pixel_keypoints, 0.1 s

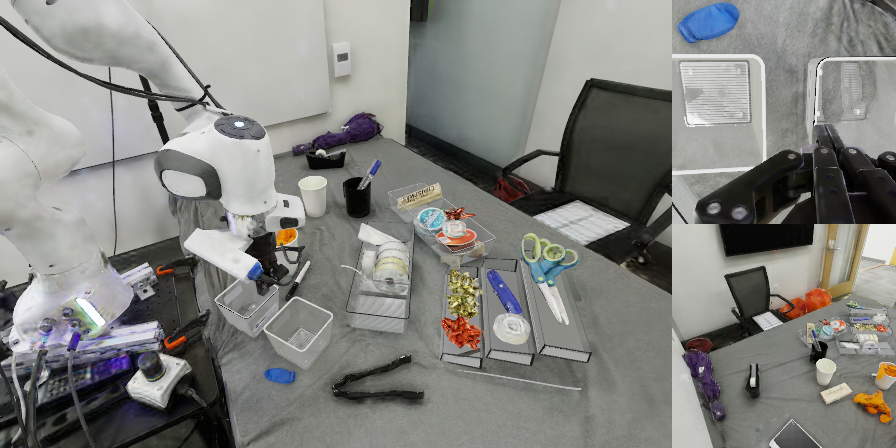R -147 128 726, -3 78 63, -83 -37 42, 3. Camera 628, -7 -82 -57

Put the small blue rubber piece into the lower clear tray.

R421533494431601499424595495
